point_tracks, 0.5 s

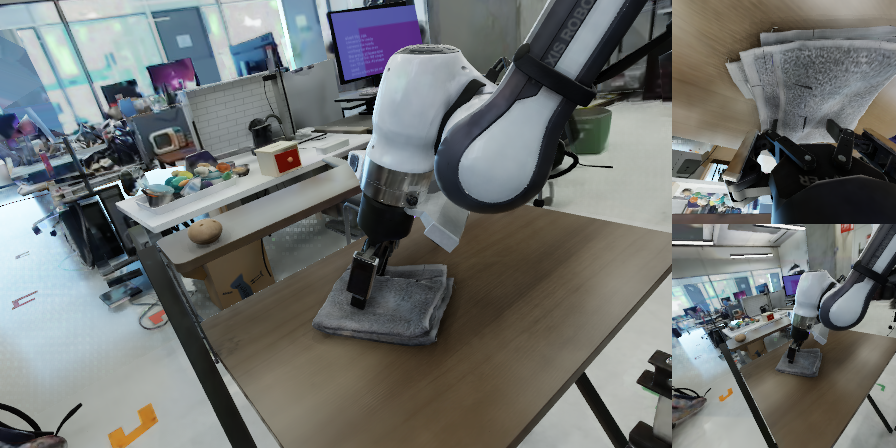R 50 100 603, -14 84 52, -41 43 -80, 84. Camera 357, -20 -89 -40
0: (384.2, 223.4, 0.541)
1: (379.5, 271.5, 0.645)
2: (356.0, 310.0, 0.561)

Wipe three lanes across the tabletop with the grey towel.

0: (386.0, 274.9, 0.460)
1: (398.9, 319.7, 0.560)
2: (353.4, 365.5, 0.497)
